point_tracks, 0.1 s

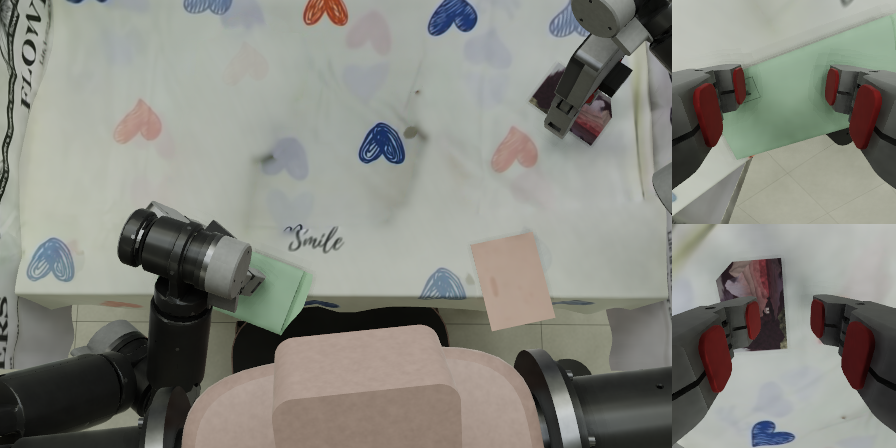R 374 -178 1171, 7 28 96, -67 73 -16, 58. L -168 57 1163, 8 10 99, 74 66 -12, 90. Camera 1173, 0 -19 -98
0: (590.3, 76.7, 1.056)
1: (586.0, 94.9, 1.177)
2: (555.5, 129.3, 1.165)
10: (211.2, 255.6, 1.044)
11: (255.1, 283.2, 1.156)
12: (204.9, 237.1, 1.170)

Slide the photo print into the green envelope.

0: (591.7, 74.0, 1.057)
1: (586.9, 91.8, 1.178)
2: (557.0, 126.2, 1.166)
10: (211.3, 255.7, 1.044)
11: (255.1, 283.2, 1.156)
12: (205.1, 237.2, 1.170)
